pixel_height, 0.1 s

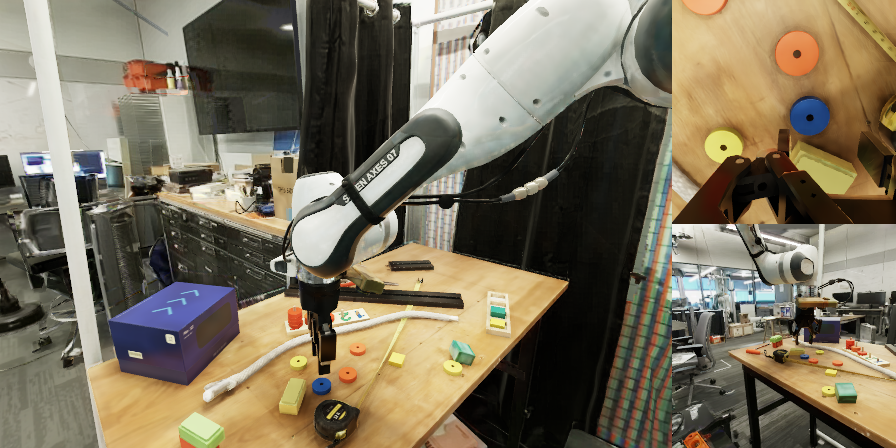R -41 404 538, -1 100 -3, 26 -3 -97, 51. Camera 470, -1 25 97, 100 3 0

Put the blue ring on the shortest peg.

R320359066503501498499
